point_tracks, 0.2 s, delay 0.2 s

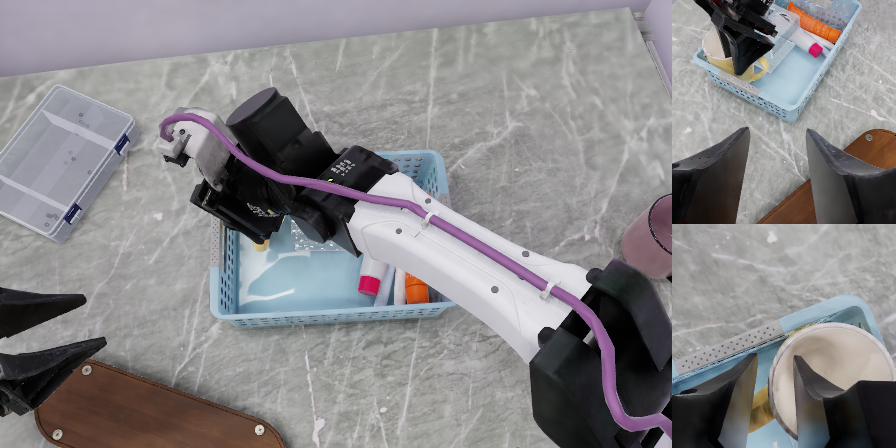R -125 -16 709, -70 3 71, 32 -87 36, 28. L -233 89 525, 81 -42 41, 56 77 -32, 44. Camera 743, 0 -39 -92
0: (297.4, 205.6, 0.623)
1: (225.7, 228.5, 0.700)
2: (240.9, 194.5, 0.717)
10: (-66.3, 394.0, 0.476)
11: (94.0, 352.6, 0.515)
12: (64.5, 294.1, 0.536)

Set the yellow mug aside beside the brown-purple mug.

0: (296.5, 199.6, 0.604)
1: (227.4, 213.0, 0.687)
2: (234.0, 198.5, 0.694)
10: (-66.3, 394.1, 0.476)
11: (94.1, 352.7, 0.515)
12: (64.6, 294.1, 0.536)
